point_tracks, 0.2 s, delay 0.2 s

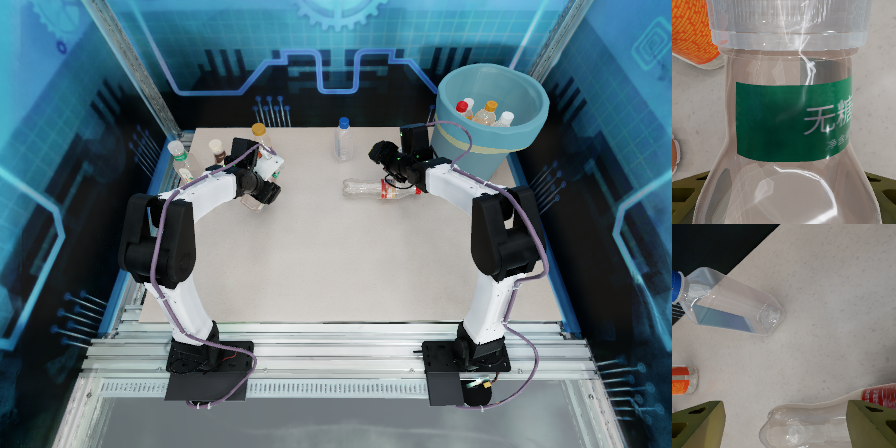R 133 -183 932, -34 -28 90, 76 48 44, 58. L -211 -111 953, 10 -5 99, 82 57 -5, 56. Camera 852, -1 -50 -86
0: (404.7, 165.4, 0.825)
1: (372.8, 152.4, 0.915)
2: (391.6, 167.9, 0.950)
10: (249.1, 183.2, 0.833)
11: (274.5, 193.5, 0.951)
12: (253.6, 179.0, 0.955)

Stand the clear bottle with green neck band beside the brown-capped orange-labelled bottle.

0: (445.7, 191.4, 0.794)
1: (419.8, 171.7, 0.896)
2: (419.8, 199.7, 0.916)
10: (268.8, 167.0, 0.868)
11: (290.6, 152.8, 0.964)
12: (279.7, 148.2, 0.965)
